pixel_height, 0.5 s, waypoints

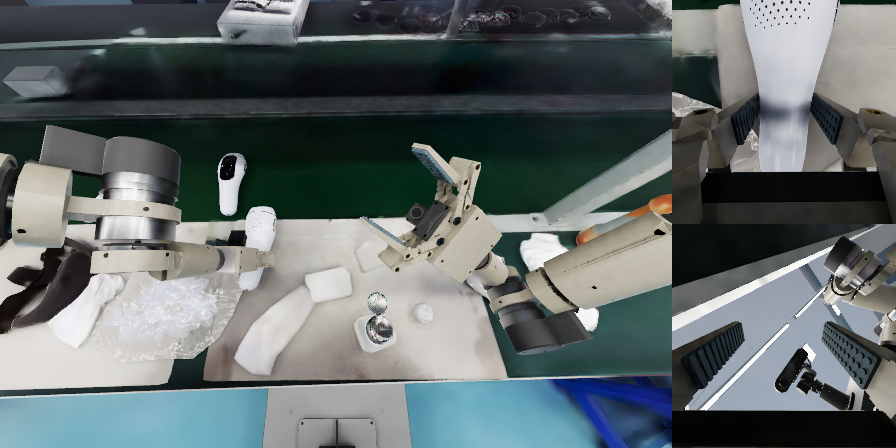R 52 175 130, -72 -68 12, -57 49 -66, 76. L -182 497 165, 1 95 32, 100 -1 -1, 52. Base. Head 0 63. Camera 527, 0 89 45, 100 0 0

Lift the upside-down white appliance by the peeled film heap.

R392186351500500500500 L241207208497456480459 B500500500
